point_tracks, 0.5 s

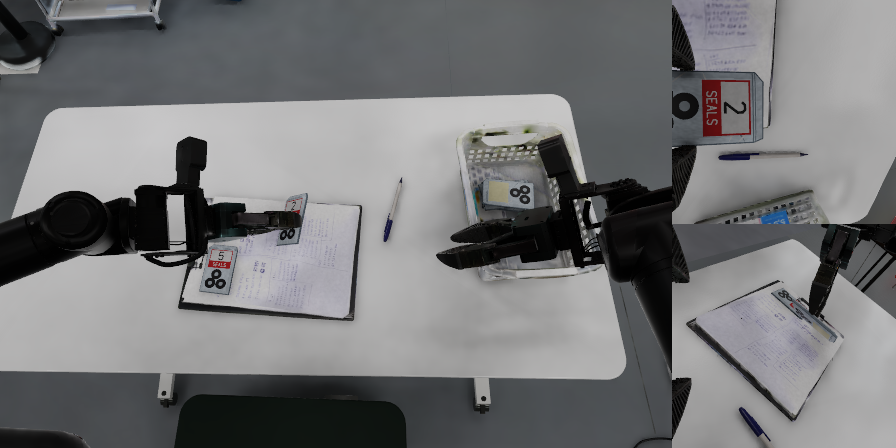R 168 39 741, -81 17 56, 49 -32 81, 72. L -83 2 843, 70 2 72, 71 -13 -69, 57. Camera 858, -7 -41 -91
0: (522.1, 236.7, 0.674)
1: (433.9, 260.0, 0.704)
2: (451.7, 238.7, 0.778)
10: (232.5, 223.4, 0.757)
11: (304.3, 222.2, 0.816)
12: (276.2, 227.6, 0.869)

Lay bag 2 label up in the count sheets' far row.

0: (543.9, 224.5, 0.658)
1: (464.3, 269.6, 0.707)
2: (478.9, 234.7, 0.772)
10: (236.8, 212.0, 0.768)
11: (290.4, 217.1, 0.864)
12: (261.7, 218.0, 0.890)
